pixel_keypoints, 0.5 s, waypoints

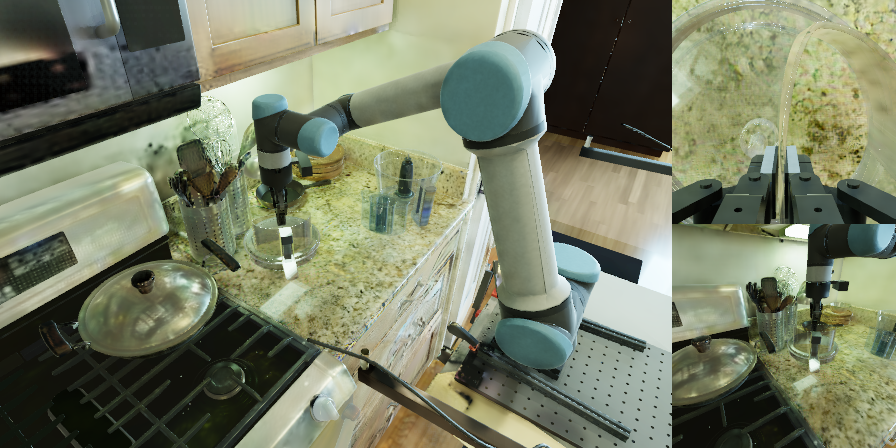R -137 -16 1069, 1 81 58, 25 56 -79, 4. Camera 755, 0 -81 -59

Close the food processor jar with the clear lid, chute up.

R487368483488434482488439487
